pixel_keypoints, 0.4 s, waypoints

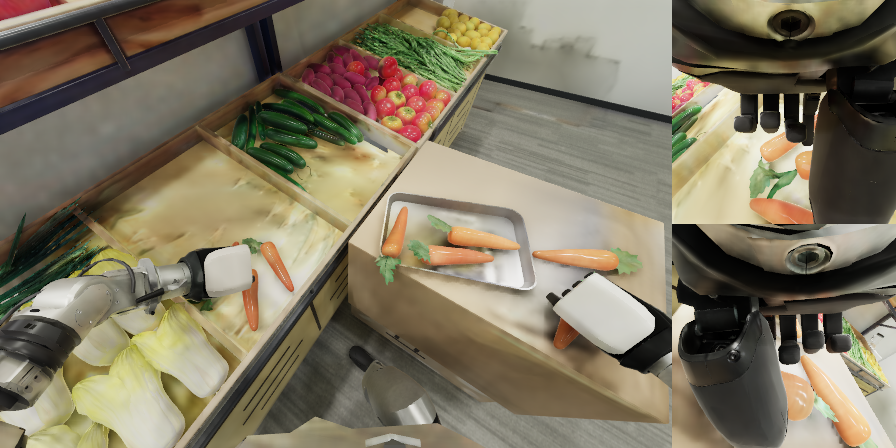R 433 156 448, 40 18 90, -72 -54 43, 32, tips -28 85 183, -25 132 192, -32 92 126, -46 99 117, -68 102 119. L -238 122 539, -22 53 82, -95 8 -30, 71, tips -66 -63 183, -69 -152 190, -57 -90 120, -69 -97 107, -91 -102 104. Camera 830, -4 -58 -81

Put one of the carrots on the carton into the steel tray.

R800640434759630465745618436t500500500 L379550500368590502410580498t500501500i500500500
